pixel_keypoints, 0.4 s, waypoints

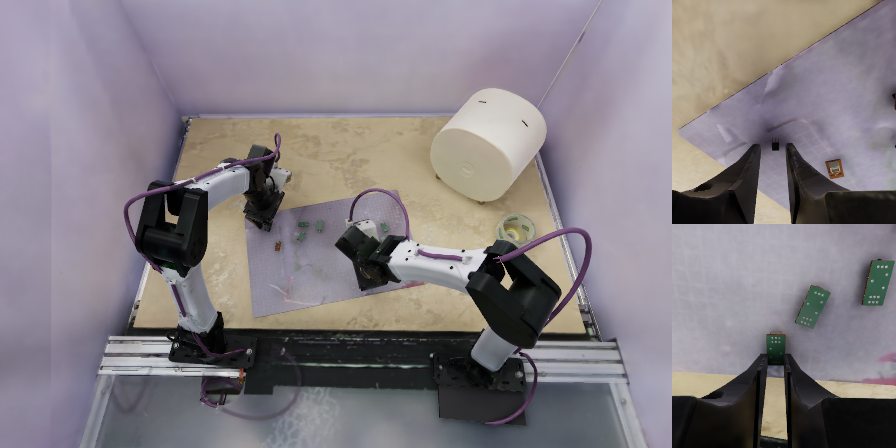R 83 144 940, -6 14 99, 96 -25 9, 13. L -196 1 1031, 9 34 94, 92 32 -21, 19. Camera 915, -3 -48 -87

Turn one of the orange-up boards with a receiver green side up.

R540585499524588499542581500 L417477500435503501425498499
